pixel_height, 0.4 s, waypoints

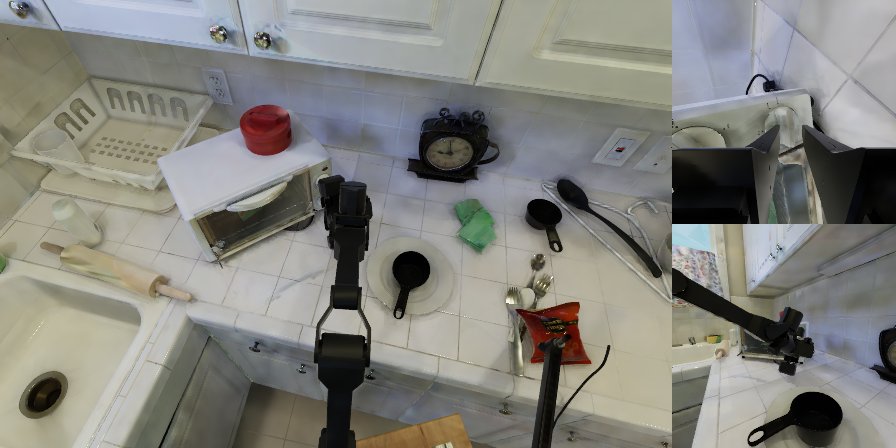R -30 749 593, -33 50 80, 13 86 -49, 20. Camera 820, -1 82 58, 100 1 0

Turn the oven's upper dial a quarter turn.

R329196128524485468507
